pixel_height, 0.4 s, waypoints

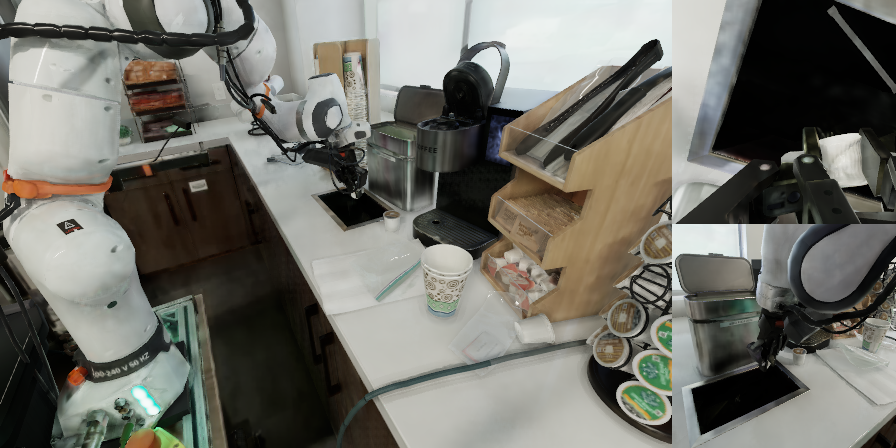R 21 420 909, 19 97 11, -67 5 74, 28. Camera 487, -4 50 87, 100 9 0

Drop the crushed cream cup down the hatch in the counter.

R356195054500503499472
